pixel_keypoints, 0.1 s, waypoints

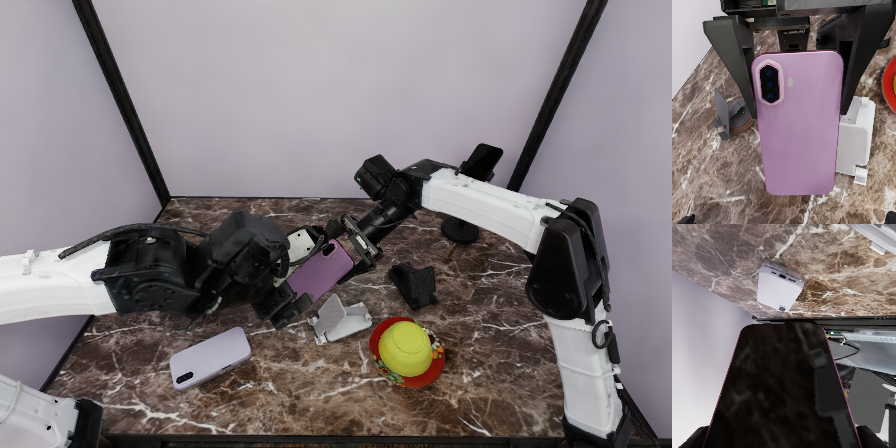R -10 77 623, -75 65 12, 60 74 -30, 72. L -76 86 542, 38 6 92, 58 76 -29, 94. Camera 660, 1 -76 -65

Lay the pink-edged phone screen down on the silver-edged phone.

R541496503485540489500571510 L410588499475620498437535501
